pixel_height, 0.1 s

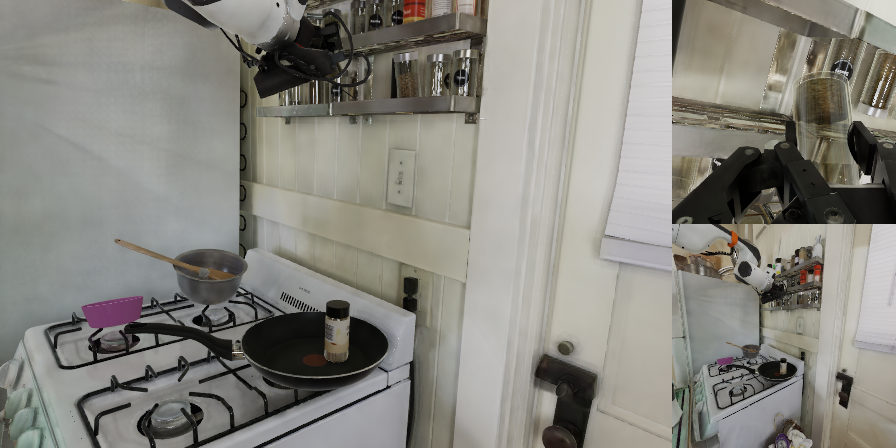R -27 -151 920, 43 11 90, -88 28 38, 42. Camera 456, 1 19 98, 100 -4 0

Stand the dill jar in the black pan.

R322055611500499501460
